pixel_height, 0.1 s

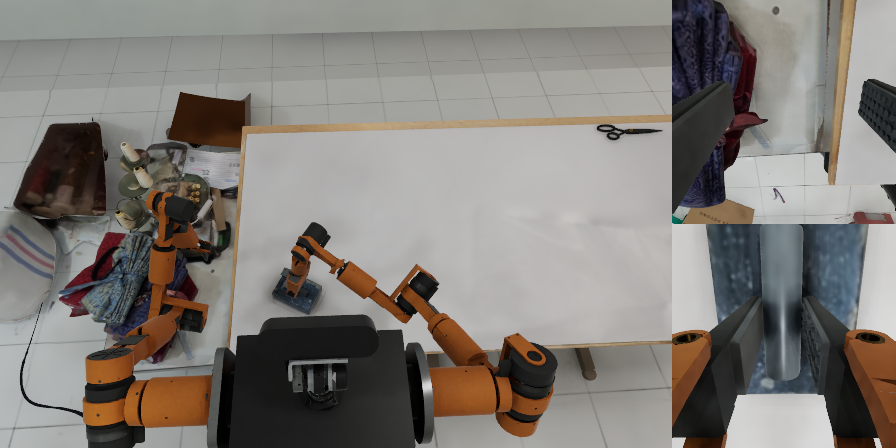R -122 1289 458, -11 99 6, 44 -1 90, 23. L -434 1175 517, -1 100 -3, 100 1 1, 72. Camera 1359, 0 88 48, 100 -1 0

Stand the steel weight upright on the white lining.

R297288077500500500477 L194258184
